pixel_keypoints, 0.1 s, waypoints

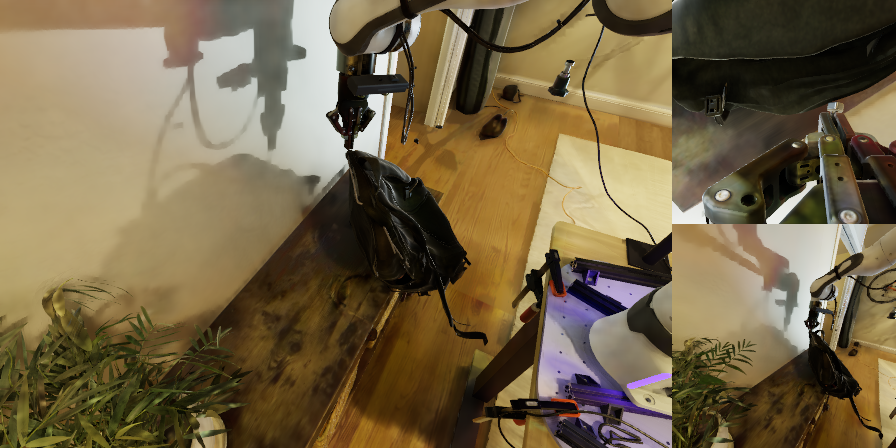R 32 -204 825, -7 81 58, -87 24 -44, 5. Camera 782, 0 -66 -76

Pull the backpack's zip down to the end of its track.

R517316546516387534509389538
